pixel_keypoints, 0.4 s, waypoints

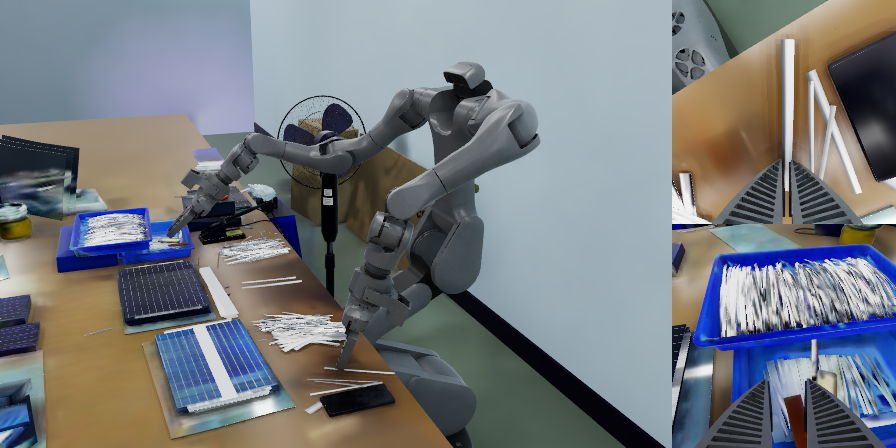R -533 24 2093, -71 69 14, -15 -34 93, 35. L 12 314 1451, -31 88 36, -15 33 -93, 5. Base. Camera 820, 0 -94 -34

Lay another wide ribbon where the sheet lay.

R362472500337516498338506502 L521632497504701500505694495 B500500500
